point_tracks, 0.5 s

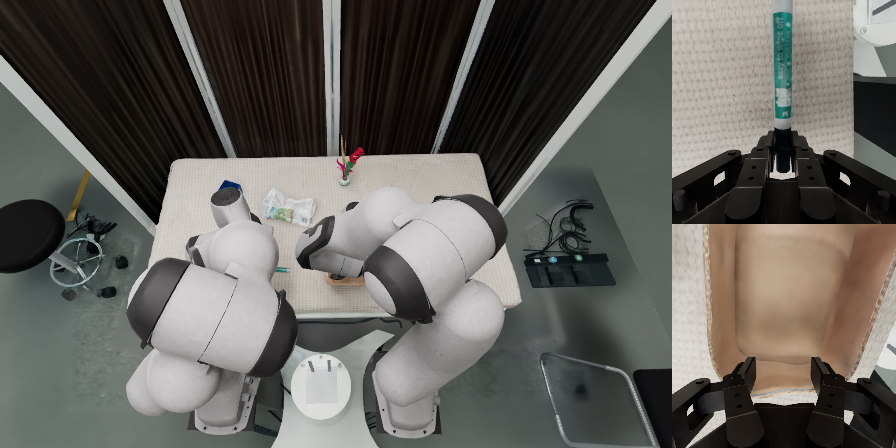R -11 135 1153, -21 50 84, 16 86 -48, 49. L -258 127 1117, 0 58 81, -8 81 -58, 14. Camera 1130, 1 -48 -87
0: (340.9, 249.9, 1.052)
1: (330.9, 256.8, 1.169)
2: (334.3, 277.0, 1.136)
10: (243.6, 244.3, 1.019)
11: (250.3, 270.4, 1.107)
12: (252.7, 260.8, 1.126)

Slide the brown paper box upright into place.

0: (315.5, 242.6, 1.075)
1: (311.0, 248.4, 1.195)
2: (308.3, 268.1, 1.162)
10: (233.7, 238.7, 1.009)
11: (241.7, 266.1, 1.094)
12: (242.5, 260.5, 1.107)
